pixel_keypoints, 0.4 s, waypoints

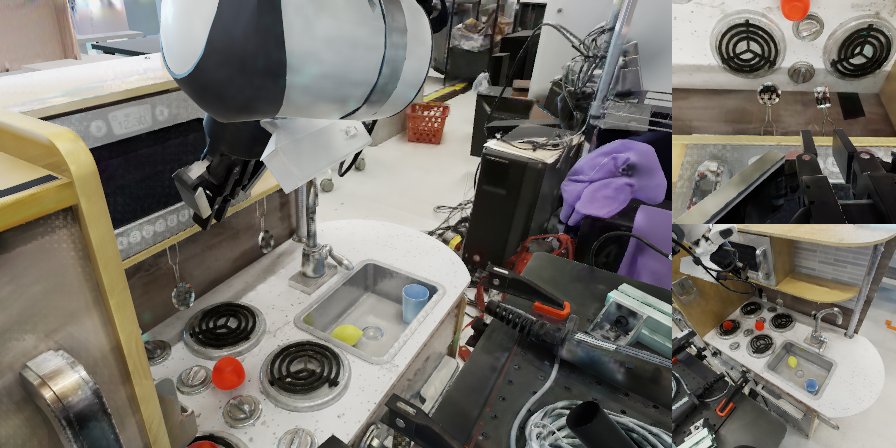R -143 -11 535, -41 67 62, -49 40 -77, 19. Camera 524, 0 -88 -48

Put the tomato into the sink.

R421459569406548569378579554
